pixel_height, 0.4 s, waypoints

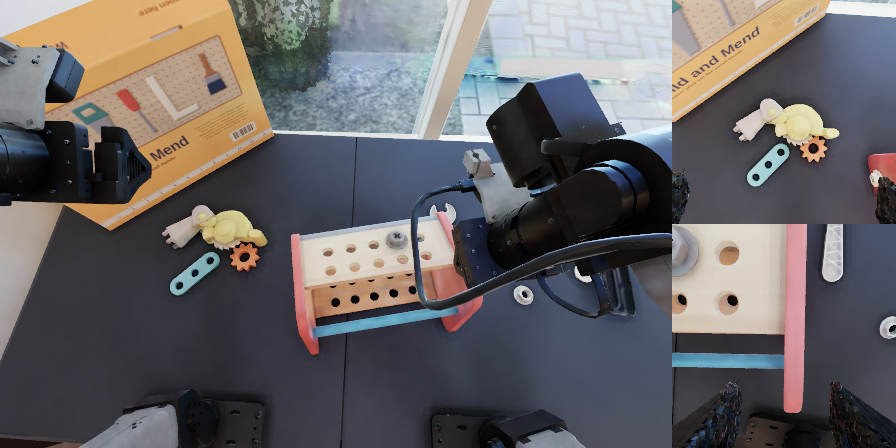R 164 401 117, -4 99 10, 99 3 16, 46. L -261 300 195, 4 87 48, 100 -1 -5, 94. Camera 614, -2 92 39, 100 3 0

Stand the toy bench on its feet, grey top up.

R482271209494502496499
